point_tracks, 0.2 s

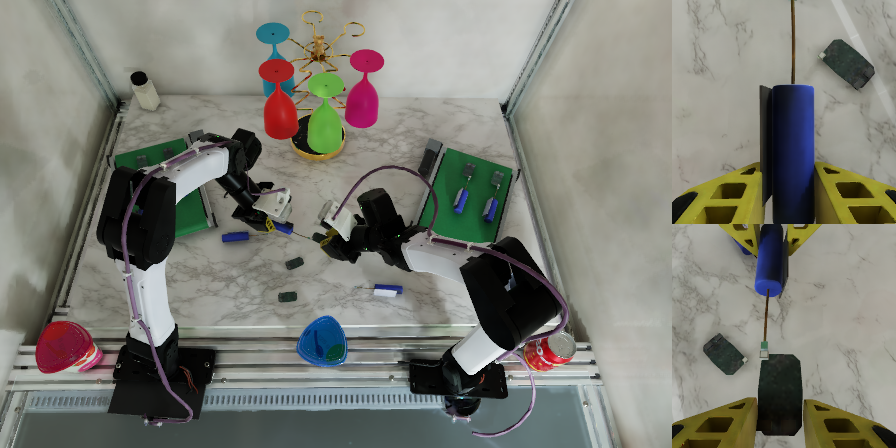R -19 35 980, -73 4 69, 40 -79 46, 23. L -146 -2 1010, 46 60 66, -41 80 -44, 22. Camera 946, 3 -49 -87
0: (368.7, 238.6, 0.898)
1: (323.8, 247.1, 0.970)
2: (331.5, 231.8, 0.990)
10: (243.0, 189.8, 0.931)
11: (269.4, 230.4, 1.001)
12: (278.0, 215.9, 1.019)

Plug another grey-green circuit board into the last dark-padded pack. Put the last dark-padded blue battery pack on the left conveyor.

0: (369.4, 239.4, 0.898)
1: (326.7, 244.4, 0.976)
2: (330.2, 237.3, 0.985)
10: (240.9, 188.6, 0.932)
11: (269.7, 225.4, 1.006)
12: (273.8, 218.6, 1.015)
